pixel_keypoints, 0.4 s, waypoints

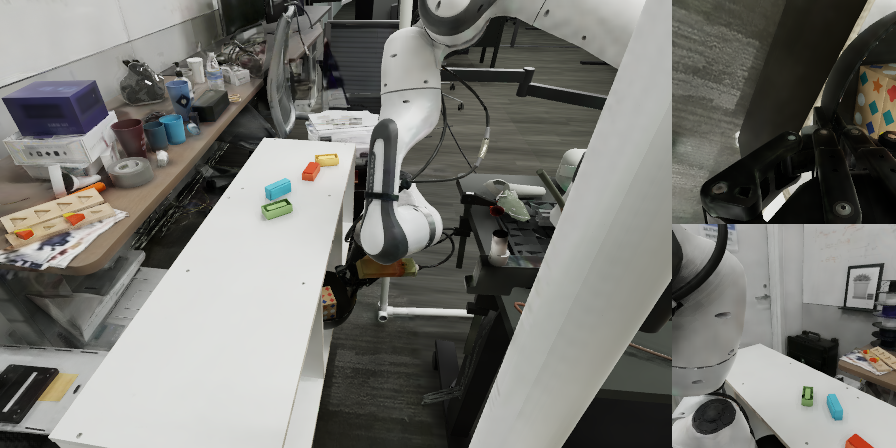R 41 175 948, -24 81 53, -93 -3 -37, 5. Camera 497, 0 -80 -60

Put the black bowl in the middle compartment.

R513560519499611515494609519
